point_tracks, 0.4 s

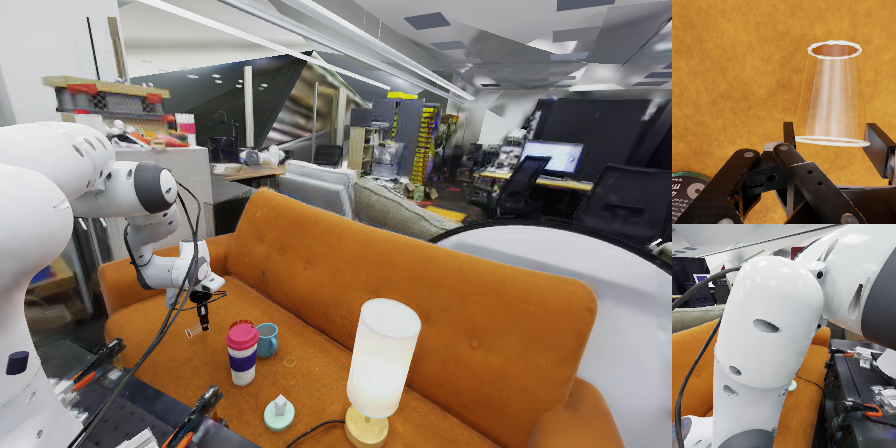R -496 375 1035, -6 94 33, -48 -31 82, 54. Camera 799, 7 -94 -34
0: (201.1, 296.3, 0.995)
1: (205.4, 329.7, 1.004)
2: (203.7, 317.8, 1.065)

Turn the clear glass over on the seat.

0: (200.6, 301.1, 1.000)
1: (206.7, 333.6, 1.013)
2: (204.9, 321.4, 1.073)
